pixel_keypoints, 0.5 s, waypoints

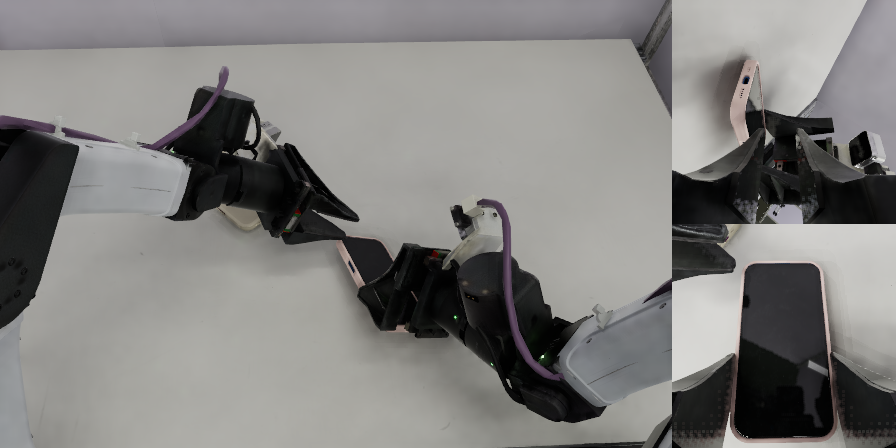R 69 81 758, -50 -39 77, 82 9 57, 75. L 5 -6 772, 78 13 62, 50 -73 -47, 27. Camera 707, 2 -58 -81

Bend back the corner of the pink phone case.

R621679500530598505582601495 L418489517511487513491531516
